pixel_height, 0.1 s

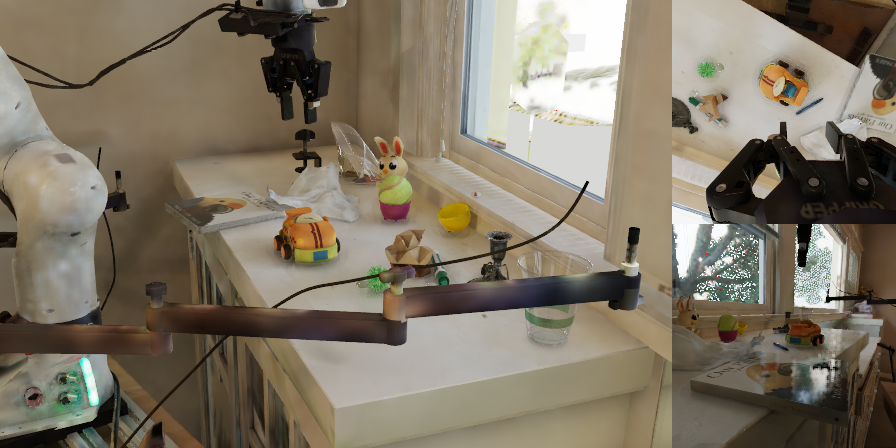R -60 288 1340, 6 100 2, -73 3 69, 51. Camera 515, 0 33 94, 100 0 0

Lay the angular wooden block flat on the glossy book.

R348134208498497503501
